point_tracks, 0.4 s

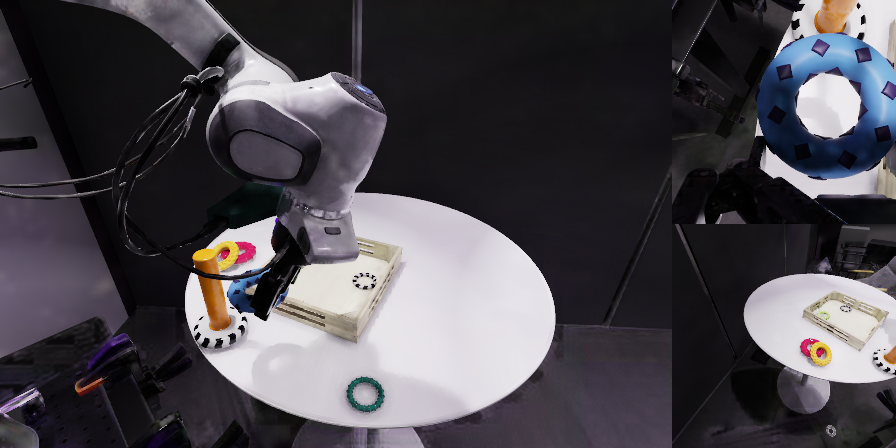R -97 119 542, -36 74 56, 35 -45 82, 87. Camera 528, -1 -88 -48
0: (297.5, 245.0, 0.474)
1: (257.5, 321.2, 0.498)
2: (290.6, 278.5, 0.585)

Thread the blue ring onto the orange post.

0: (228.8, 183.0, 0.493)
1: (194.9, 254.3, 0.528)
2: (237.6, 227.7, 0.602)
